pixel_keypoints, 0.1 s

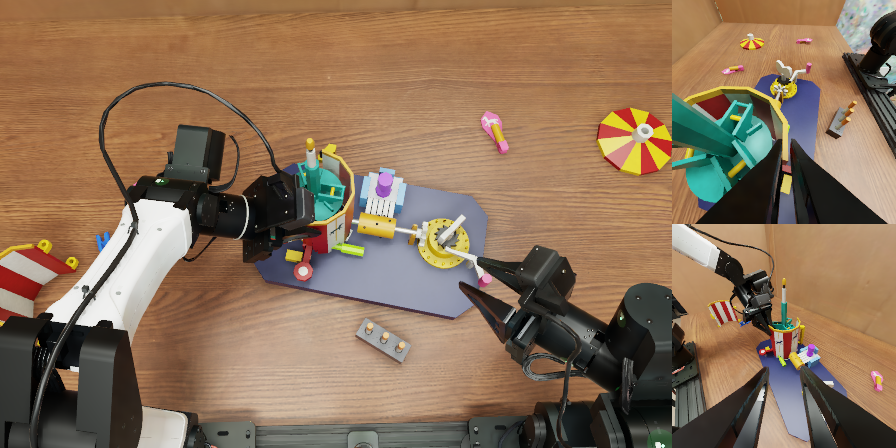R 161 61 648, -74 -47 49, 64 -73 26, 33. L -34 7 784, 84 13 53, 7 94 -34, 9. Camera 886, 0 -33 -94

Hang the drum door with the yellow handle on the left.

R738669500626608499654552501 L395487494477517492476491490
